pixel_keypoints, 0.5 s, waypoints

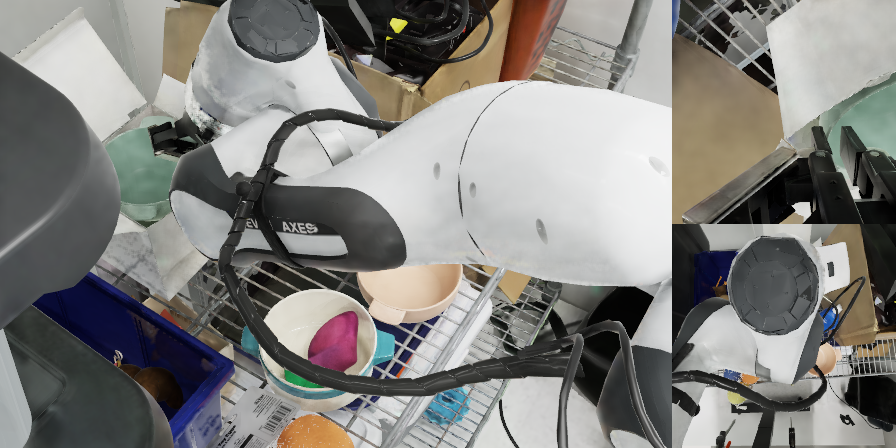R -147 -82 993, -29 20 93, -92 22 -34, 15. Camera 872, 0 -63 -78

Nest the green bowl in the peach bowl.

R378357527376398524345407524
